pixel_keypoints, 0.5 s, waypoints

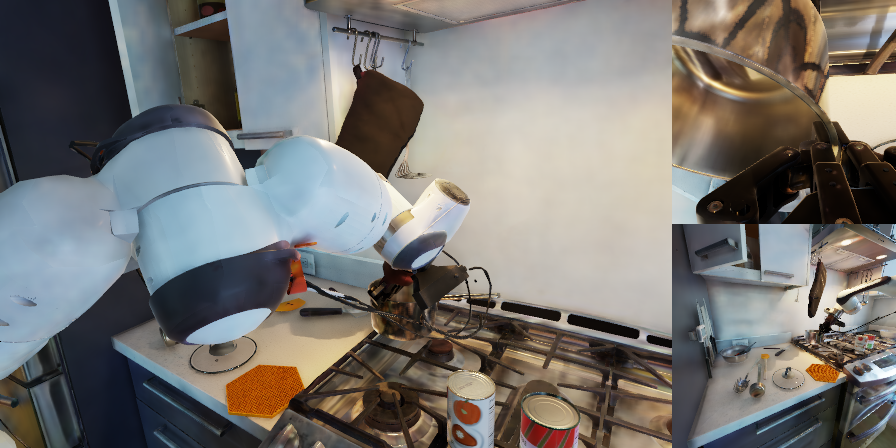R 97 178 910, -29 68 67, -72 31 -62, 7. Camera 568, -8 -96 -26

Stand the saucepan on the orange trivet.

R456596418449640426442646430
